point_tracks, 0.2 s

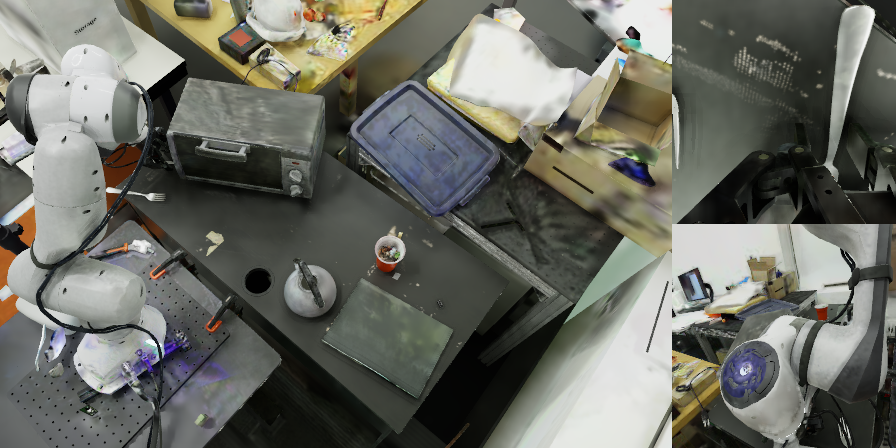R -496 -184 1530, 34 49 80, 15 -87 47, 34. Camera 1299, 0 -45 -89
0: (144.4, 137.4, 1.434)
1: (167.3, 170.0, 1.518)
2: (172.8, 155.2, 1.543)

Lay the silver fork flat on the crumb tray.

0: (145.4, 137.9, 1.442)
1: (168.9, 169.7, 1.527)
2: (174.2, 154.8, 1.551)
